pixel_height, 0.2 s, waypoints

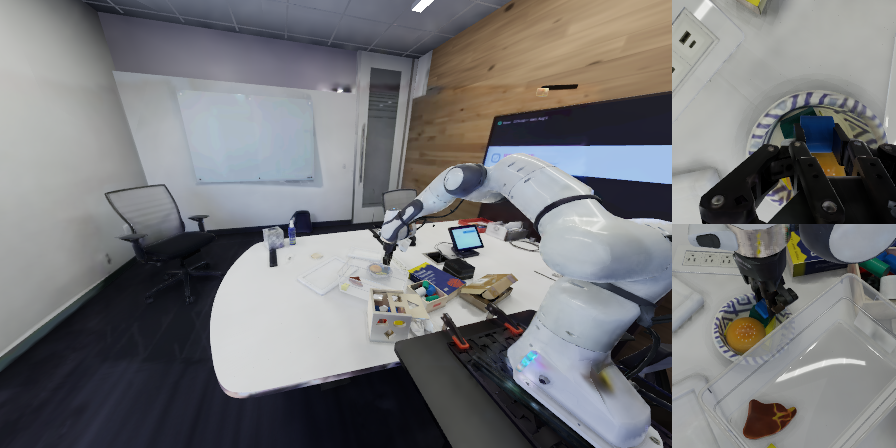R 309 636 972, 2 100 -3, -50 -2 -86, 29. Camera 700, 1 36 93, 100 -2 0

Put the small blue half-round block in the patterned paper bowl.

R386267056502499502471
